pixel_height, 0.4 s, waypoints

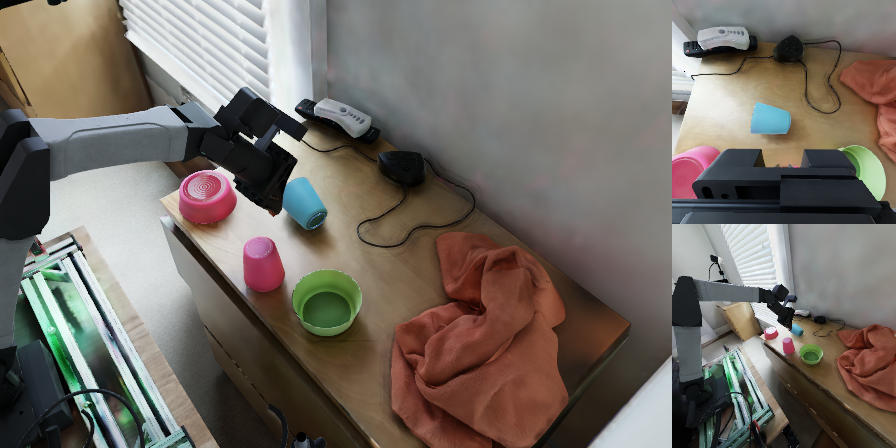R -110 765 683, 46 82 33, 67 -9 -73, 12. Camera 881, 0 76 64, 100 0 0

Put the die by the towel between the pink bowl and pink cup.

R240220057503502495488
